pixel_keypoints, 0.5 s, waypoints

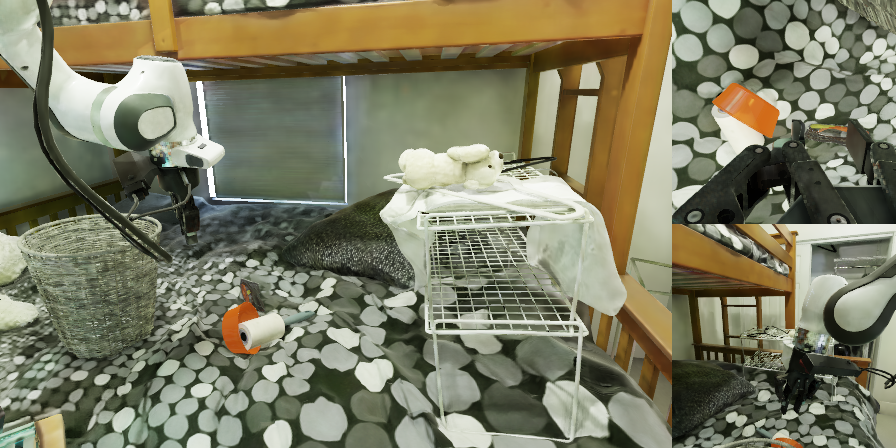R -305 21 853, -4 85 53, -52 -47 71, 37. Camera 560, -4 -95 -30

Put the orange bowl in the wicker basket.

R430525588419595588410572572
